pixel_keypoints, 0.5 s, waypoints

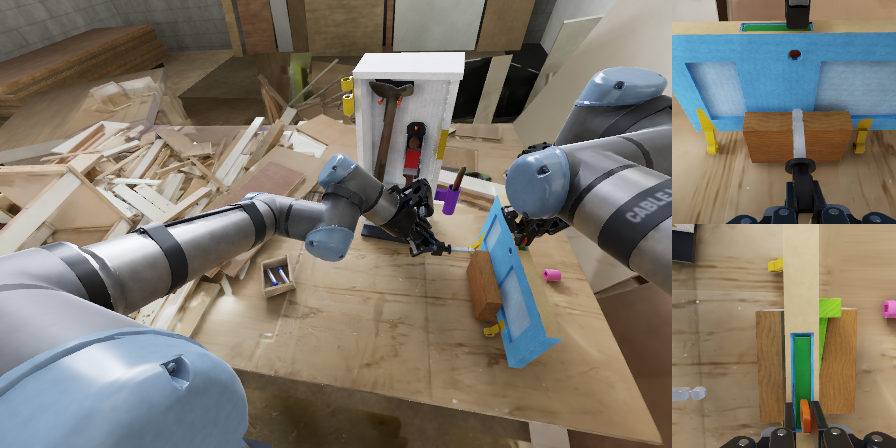R 395 32 579, 10 67 74, 98 5 -17, 15. L 236 53 640, 77 49 40, -14 75 -65, 13. Camera 734, -10 -67 -74

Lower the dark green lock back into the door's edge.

R734446460681511471717510473 L576495493611539499610529486
